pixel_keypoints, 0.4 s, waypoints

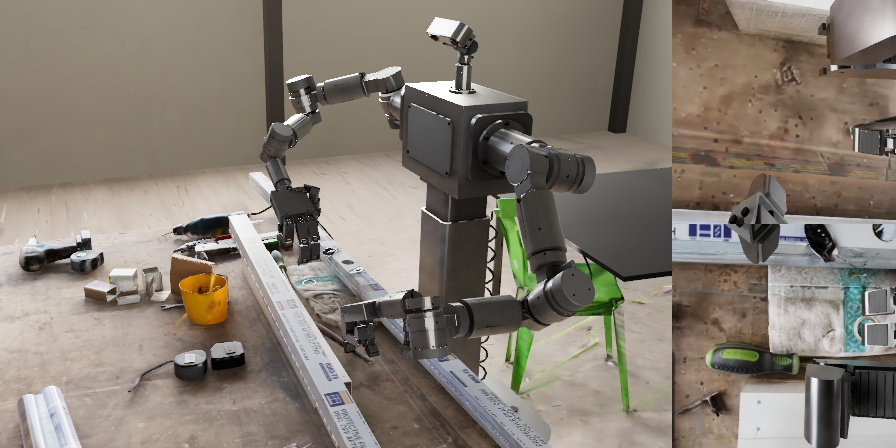R -83 50 2115, 17 79 58, 19 -61 77, 91, tips -59 -43 148, -88 -147 147, -64 -167 144, -6 -90 63. L 104 275 1631, 37 92 12, -73 21 65, 96, tips -59 67 139, -75 158 130, -78 226 115, -11 105 33. Camera 861, 0 -94 -34

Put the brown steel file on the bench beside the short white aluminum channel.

R461475500466548498475507501t500499500i500500500m500500500r500500500 L529619497531700495571691497t500499500i499503500m507489506
